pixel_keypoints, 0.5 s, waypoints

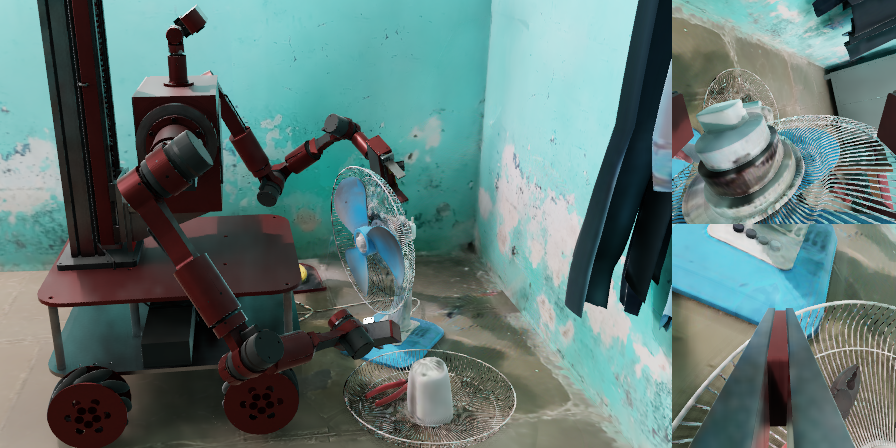R 114 314 1894, 36 33 87, 93 -19 -32, 0. L 183 -104 2038, 47 62 -63, -16 -64 -75, 92. Camera 1051, 0 -94 -34

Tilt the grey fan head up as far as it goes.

R529666502541680502548679502 L532427510557442514549486509
